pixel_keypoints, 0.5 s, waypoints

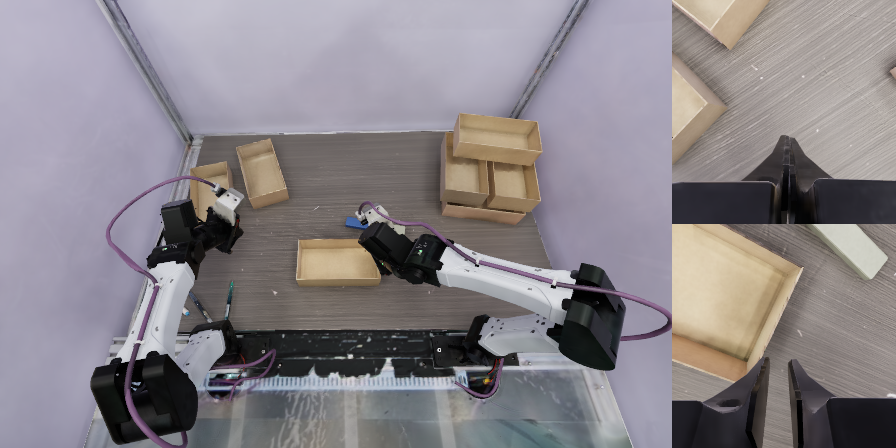R 122 83 809, -14 -14 98, 88 -46 6, 17. L -251 18 830, 40 -32 86, 84 50 -20, 0. Camera 856, -3 -49 -87

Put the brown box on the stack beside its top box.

R549550519531545521556544517 L364519474398497486391494485
